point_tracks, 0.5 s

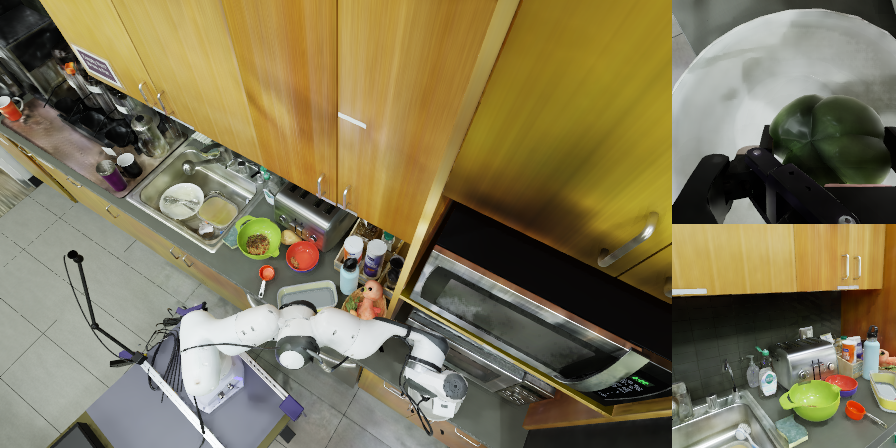R 357 580 1404, 7 38 92, 83 -53 15, 77. Camera 1566, 0 -50 -87
0: (441.5, 385.8, 1.293)
1: (424.8, 393.8, 1.396)
2: (446.3, 377.7, 1.411)

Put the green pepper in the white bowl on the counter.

0: (441.6, 386.1, 1.292)
1: (423.8, 394.9, 1.395)
2: (447.6, 377.0, 1.411)
